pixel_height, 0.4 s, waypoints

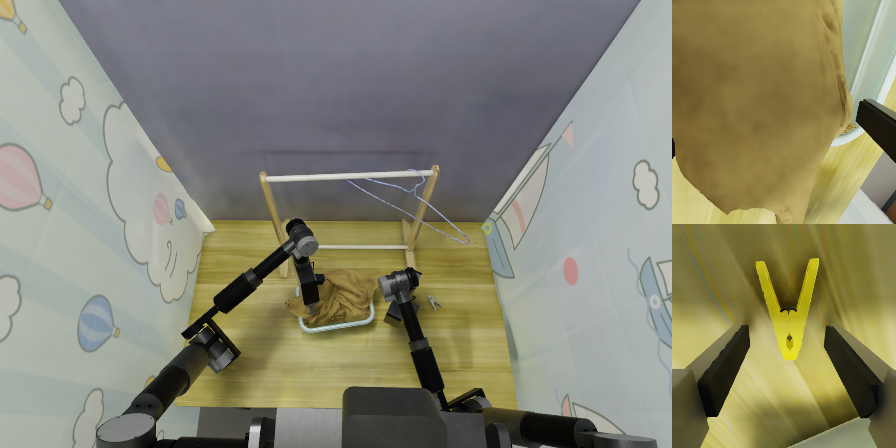R 174 1282 347, 0 100 0, -45 0 -89, 40. L -96 1215 358, 5 94 -35, 29 -35 -89, 82. Camera 1307, -1 89 45, 100 1 0

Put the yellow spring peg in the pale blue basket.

R397310015499500500498 L309302081500501501500
